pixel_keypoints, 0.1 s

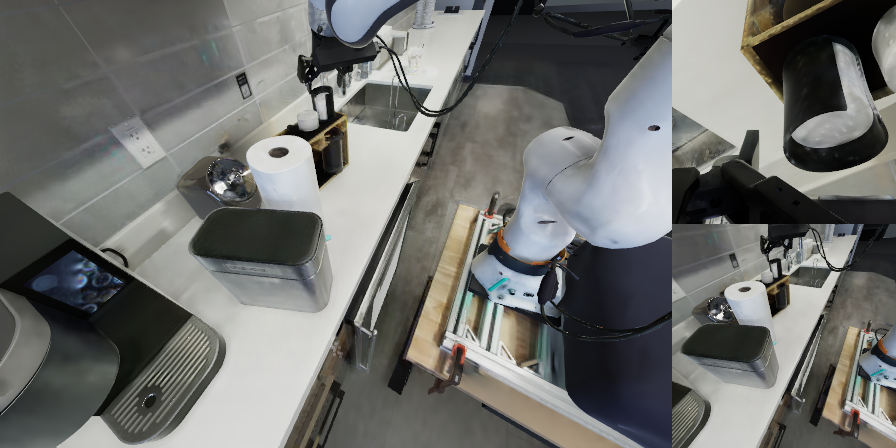R -35 -397 680, -10 30 95, -92 34 -20, 85. Camera 539, -8 -64 -76

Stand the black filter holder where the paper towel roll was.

R490254547502305538473316542
